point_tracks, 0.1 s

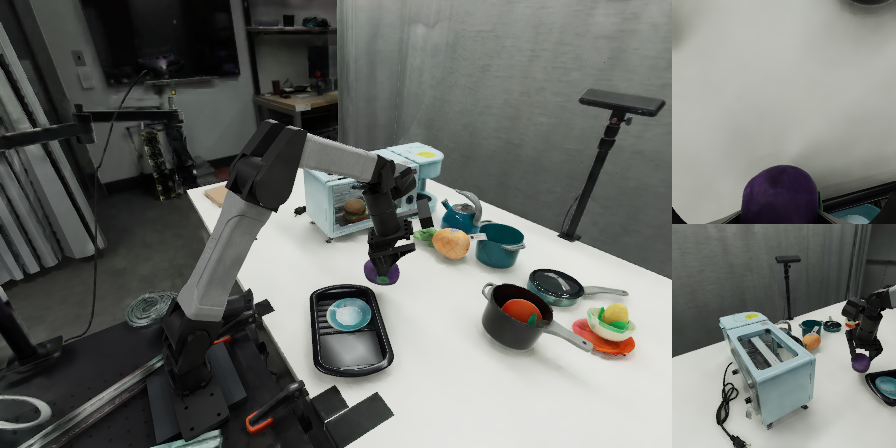R 107 101 806, 34 85 40, -14 46 -87, 58. Camera 564, -3 -87 -49
0: (365.6, 223.5, 0.758)
1: (381.6, 257.6, 0.840)
2: (380.8, 276.4, 0.772)

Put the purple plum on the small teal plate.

0: (350.2, 219.6, 0.715)
1: (369.1, 256.0, 0.794)
2: (367.2, 274.5, 0.732)
